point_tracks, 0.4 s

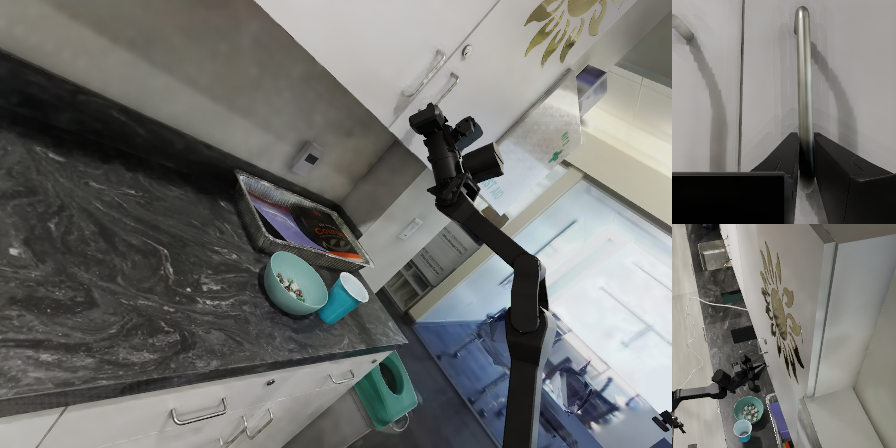R 217 -262 741, -10 -93 34, 58 22 78, 6. Camera 440, 64 -71 -29
0: (442.5, 154.3, 0.700)
1: (429.1, 106.2, 0.731)
2: (433.1, 111.8, 0.751)

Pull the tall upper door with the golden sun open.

0: (446.7, 158.2, 0.694)
1: (433.5, 110.1, 0.727)
2: (436.5, 114.5, 0.743)
